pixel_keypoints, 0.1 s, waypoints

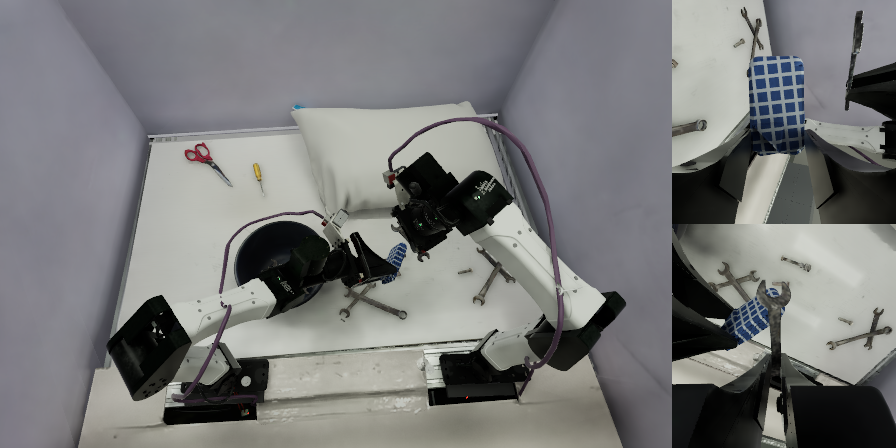R 164 40 781, -19 18 97, 83 -49 25, 10. L 104 100 831, 89 -19 41, 32 -36 -87, 53. Camera 969, -1 -47 -88

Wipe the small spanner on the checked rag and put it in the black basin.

R606516499575533501582526497 L507584485560561499554567458
